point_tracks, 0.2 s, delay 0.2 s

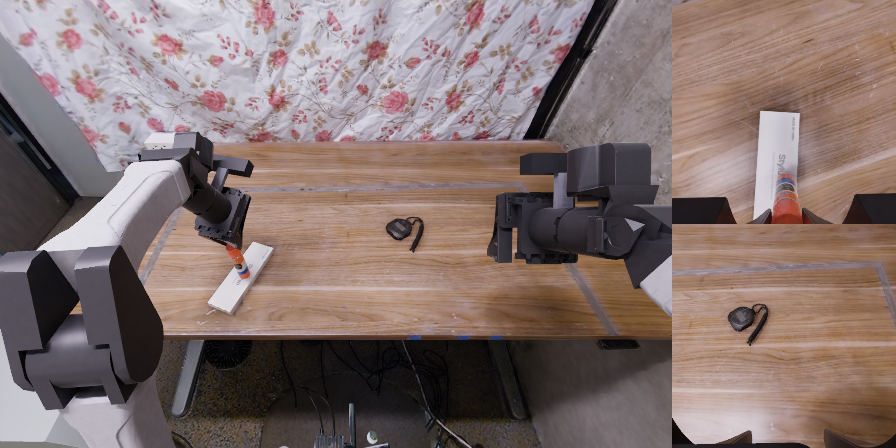R 290 47 528, -2 -3 100, 100 0 2, 62. L -218 44 666, 17 33 93, 95 19 -24, 23. Camera 643, -1 -69 -73
0: (563.9, 263.9, 0.408)
1: (486.2, 252.6, 0.527)
2: (534.8, 252.5, 0.529)
10: (199.4, 226.6, 0.554)
11: (241.2, 246.9, 0.661)
12: (223.2, 242.7, 0.671)

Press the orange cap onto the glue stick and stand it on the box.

0: (567.6, 265.7, 0.403)
1: (489.7, 252.3, 0.523)
2: (539.1, 252.8, 0.523)
10: (200.4, 231.1, 0.569)
11: (234.5, 248.9, 0.679)
12: (226.3, 246.8, 0.683)
